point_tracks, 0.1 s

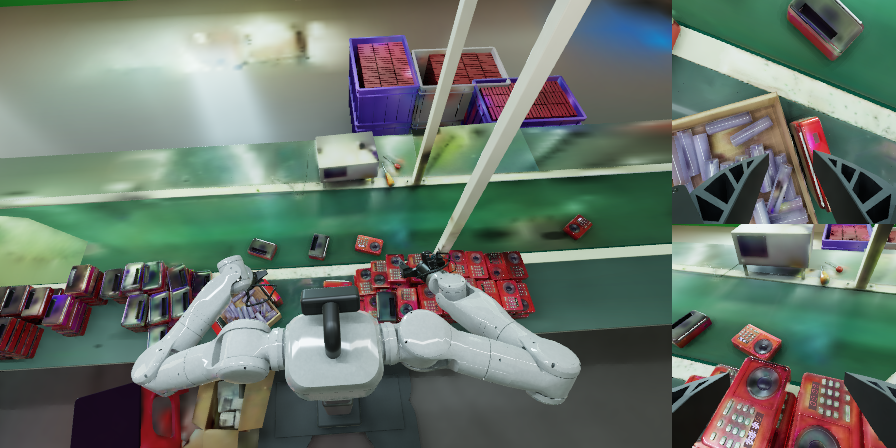R 281 130 1282, -28 -34 90, 95 -26 19, 89. L -311 224 1322, -1 27 96, 90 -41 12, 45. Camera 1378, -2 -52 -85
0: (430.2, 275.2, 1.174)
1: (399.5, 264.0, 1.271)
2: (426.6, 255.6, 1.292)
10: (245.5, 280.0, 1.207)
11: (261.2, 280.0, 1.326)
12: (245.1, 287.5, 1.318)

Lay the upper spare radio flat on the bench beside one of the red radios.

10: (258.0, 273.9, 1.225)
11: (271.6, 278.2, 1.342)
12: (256.7, 287.6, 1.327)
